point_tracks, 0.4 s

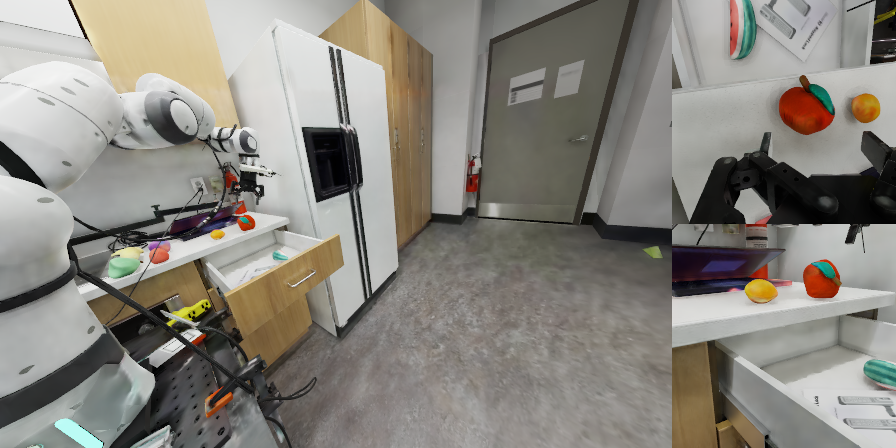R -431 -94 915, -8 99 10, -74 1 -67, 89. Camera 452, -15 -94 -31
0: (248.3, 179.7, 0.903)
1: (258.8, 205.4, 0.952)
2: (235.1, 204.0, 0.878)

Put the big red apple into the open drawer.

0: (248.3, 180.3, 0.908)
1: (257.9, 206.1, 0.955)
2: (234.2, 204.0, 0.882)
